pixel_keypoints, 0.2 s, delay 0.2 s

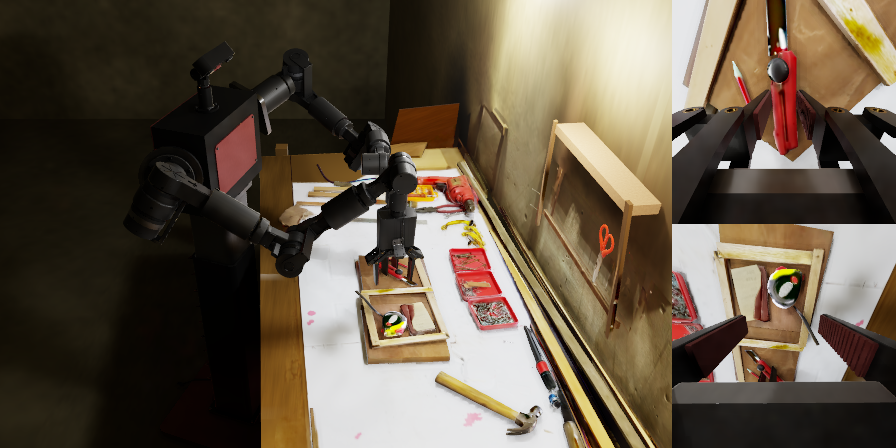R 153 153 1741, 0 82 57, -98 11 -16, 85. L 164 132 1978, 0 83 56, -77 36 -53, 32. Camera 1265, 0 -83 -56

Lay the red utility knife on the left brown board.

R559531500576581500537588500 L555518501548570502558562500
